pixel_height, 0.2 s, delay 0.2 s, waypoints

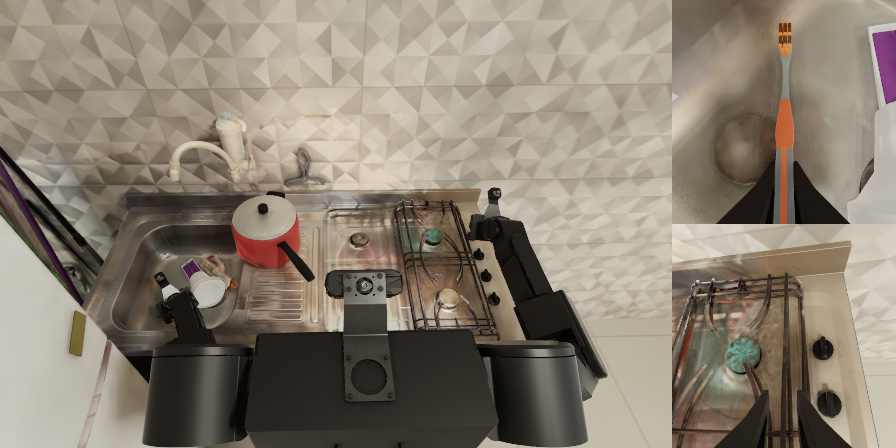R 392 822 778, -10 66 74, 99 14 1, 19. L -494 1052 667, -45 75 49, 74 1 67, 12. Camera 1092, 0 72 69, 100 0 0

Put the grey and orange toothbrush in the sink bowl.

R475226270499499501501 L173303046501499500488
